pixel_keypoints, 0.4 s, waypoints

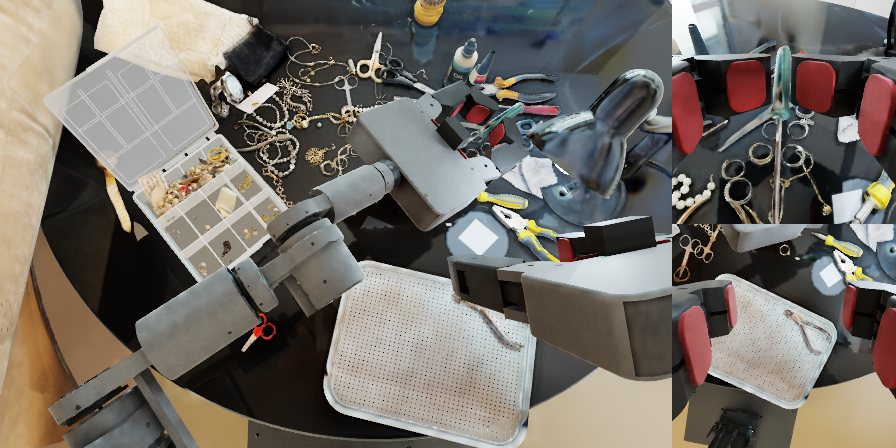R 203 42 524, -9 0 100, 98 -17 9, 106. L 275 -175 781, 72 -38 58, 57 80 -19, 2. Camera 753, 3 -30 -95

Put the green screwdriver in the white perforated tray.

L607392481652360482645349481
